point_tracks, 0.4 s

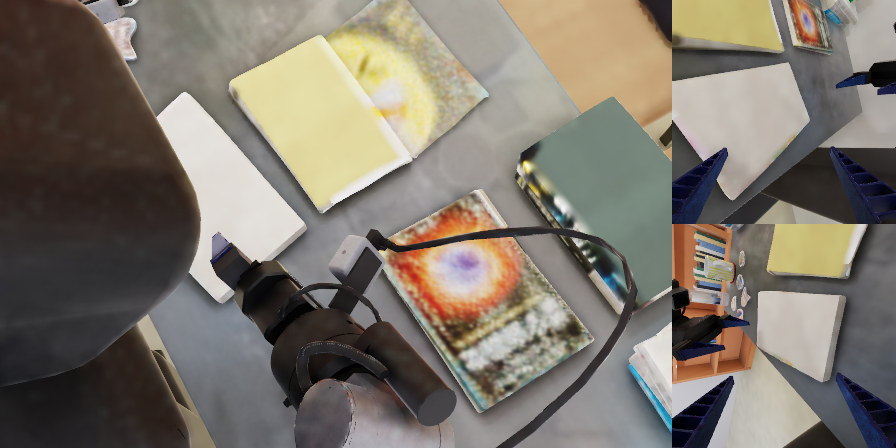R -89 45 880, -39 -48 78, 53 57 62, 103. L -236 -95 957, 70 61 38, 13 41 -90, 103. Camera 975, 0 -32 -95
0: (291.5, 333.6, 0.787)
1: (215.0, 233.5, 0.842)
2: (284.6, 297.2, 0.919)
10: (42.7, 70.2, 0.912)
11: (124.5, 159.6, 0.902)
12: (134.5, 124.8, 1.013)

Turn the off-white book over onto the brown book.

0: (272.5, 333.0, 0.807)
1: (195.4, 236.5, 0.859)
2: (264.0, 297.6, 0.939)
10: (18.8, 70.1, 0.918)
11: (100.7, 157.7, 0.907)
12: (112.5, 124.4, 1.019)
